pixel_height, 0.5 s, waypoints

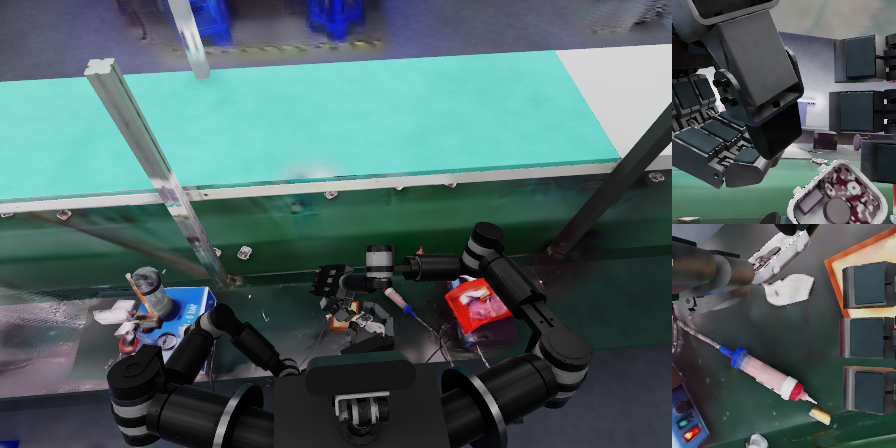R 33 1224 481, 73 66 -20, 19 -48 -86, 41, tips -112 -64 131, -108 -111 133, -84 -130 133, -60 -147 125. L 68 1240 457, -34 16 93, 67 -65 36, 39, tips -109 62 134, -118 123 127, -81 127 131, -58 145 123. Camera 1380, -1 84 55, 100 1 0

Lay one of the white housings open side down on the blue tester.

R361316130513502498499t500501501m500500500 L361318141500500500498t500500500i500500500m500499500
